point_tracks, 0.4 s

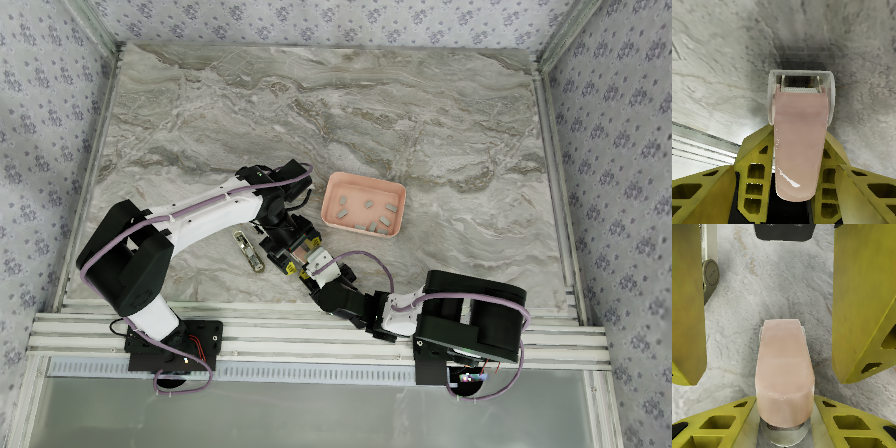R -54 94 906, -59 -44 68, 72 -66 21, 26. L -71 74 877, 36 63 69, 68 -68 27, 52. Camera 909, 0 -31 -95
0: (344.4, 296.1, 0.824)
1: (304.2, 273.1, 0.901)
2: (319.5, 259.0, 0.910)
10: (277.3, 223.0, 0.794)
11: (314.5, 246.6, 0.886)
12: (291.0, 270.0, 0.867)

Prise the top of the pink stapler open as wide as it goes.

0: (344.1, 296.2, 0.823)
1: (307.9, 268.9, 0.901)
2: (314.5, 262.8, 0.906)
10: (277.6, 222.4, 0.802)
11: (315.9, 245.5, 0.892)
12: (292.2, 269.0, 0.874)
